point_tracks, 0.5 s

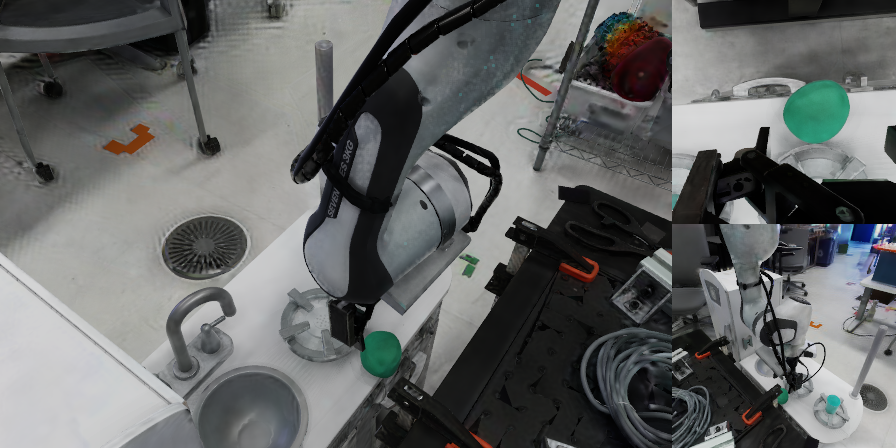R 61 142 842, 14 74 65, -64 57 -51, 87. Camera 813, 0 -67 -74
0: (370.9, 265.7, 0.764)
1: (401.9, 301.4, 0.870)
2: (355.5, 351.4, 0.815)

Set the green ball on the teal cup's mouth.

0: (372.4, 296.5, 0.805)
1: (401.6, 327.2, 0.911)
2: (357.2, 376.3, 0.856)
